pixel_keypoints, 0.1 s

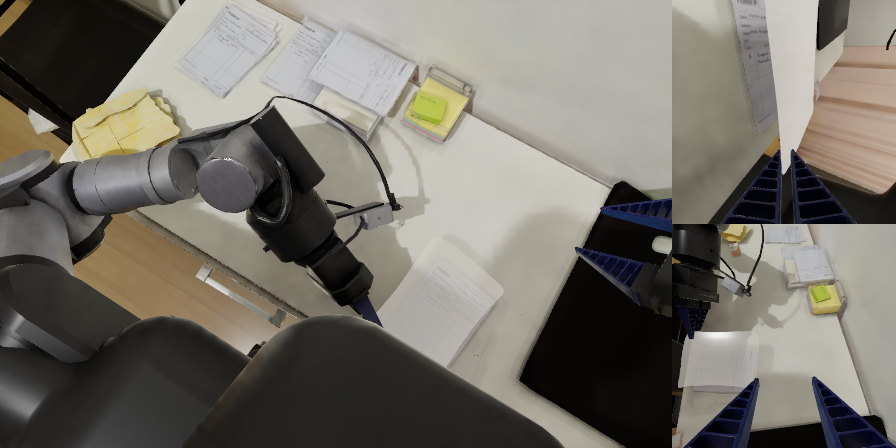R 283 8 507, -58 -26 77, 60 -78 19, 54. L 54 134 634, 60 71 37, 38 16 -91, 11. Camera 699, 0 -23 -97

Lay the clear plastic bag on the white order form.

R878566500741554499777469501 L490562512546654519539646504
